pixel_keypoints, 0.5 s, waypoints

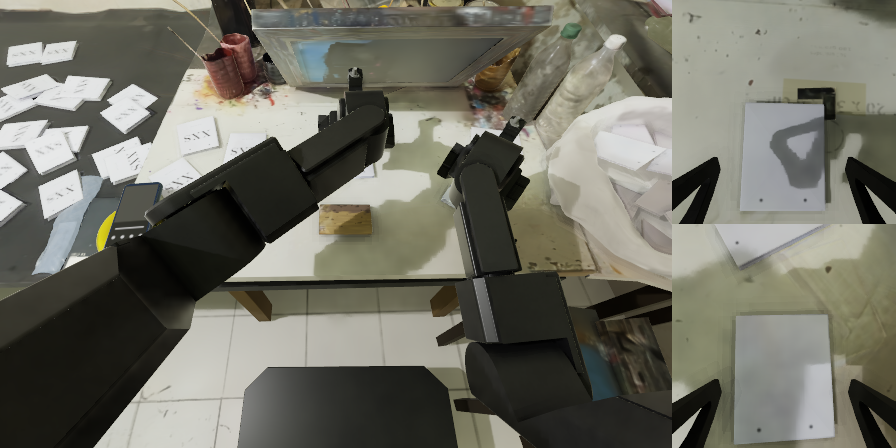R 286 -81 606, 31 11 94, 79 53 -32, 98. L 37 -178 639, -3 0 100, 100 -5 3, 99. Base. Camera 526, 0 -50 -86

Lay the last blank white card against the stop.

R649417508612421508669464505 L524353530547378524490383524 B500500500
